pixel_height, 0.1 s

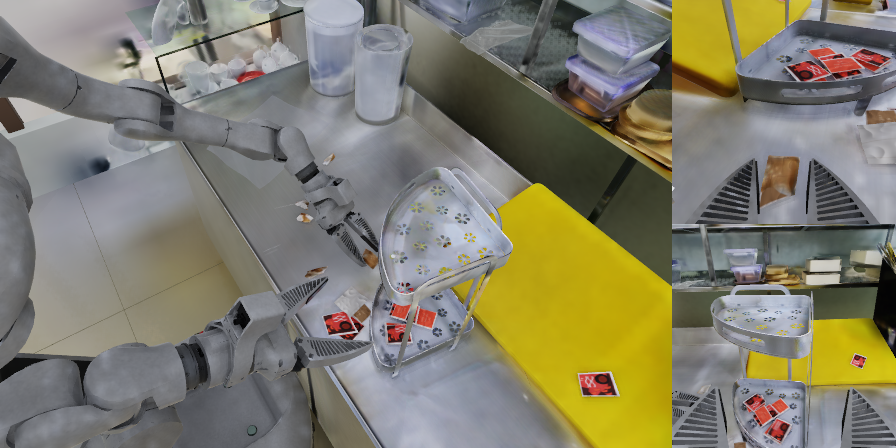R 12 665 359, 78 38 50, 53 3 -85, 119. L 81 963 685, 59 64 -49, -64 -1 -77, 50. Camera 983, 0 78 63, 100 0 0

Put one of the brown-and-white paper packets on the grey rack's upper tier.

L369254019500500500501
